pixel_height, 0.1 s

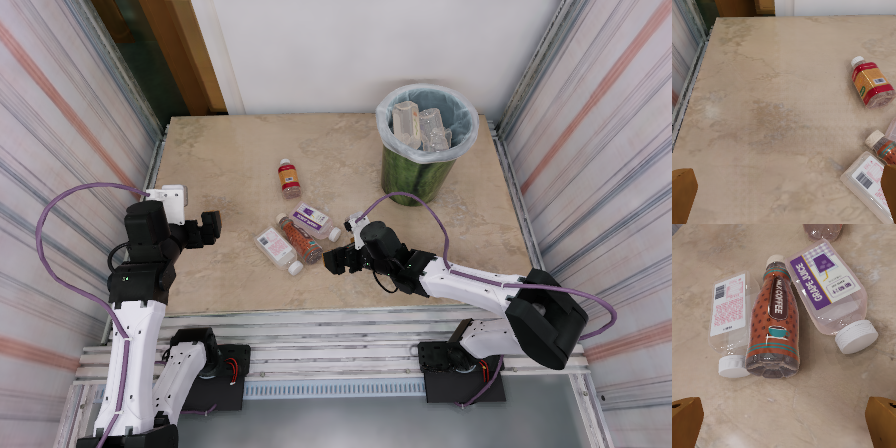R 12 844 403, -63 59 50, 76 33 56, 82. L -321 705 413, -5 57 82, 100 0 5, 92. Camera 969, 0 87 49, 100 0 0

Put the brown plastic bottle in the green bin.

R332255090497497499501 L188217264500500500501
